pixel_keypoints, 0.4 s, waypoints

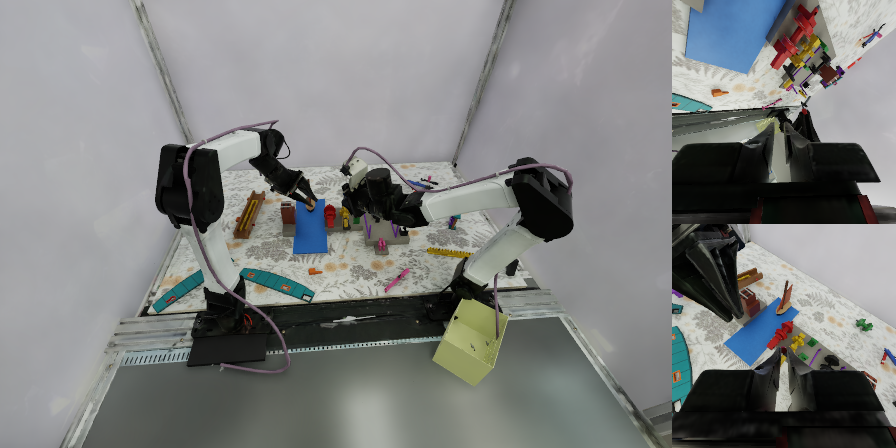R 28 -69 843, -60 -32 74, 74 -57 36, 9. L -76 -70 838, 56 52 65, 56 -81 16, 17. Camera 707, 0 -73 -69

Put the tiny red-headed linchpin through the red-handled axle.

R512447606492455617497451613 L418446475451458500442475515
